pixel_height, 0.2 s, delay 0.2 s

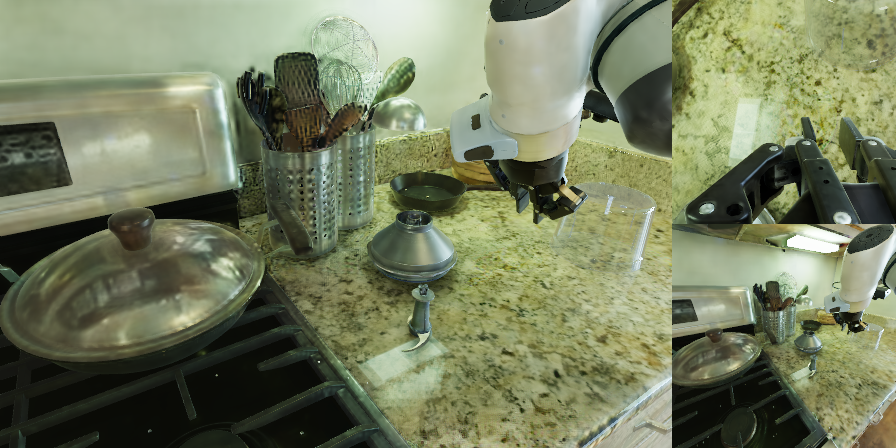R 276 257 547, 35 79 50, 59 22 -78, 25. Camera 366, -1 45 89, 100 1 0

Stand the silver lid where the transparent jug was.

R480194130475539550521
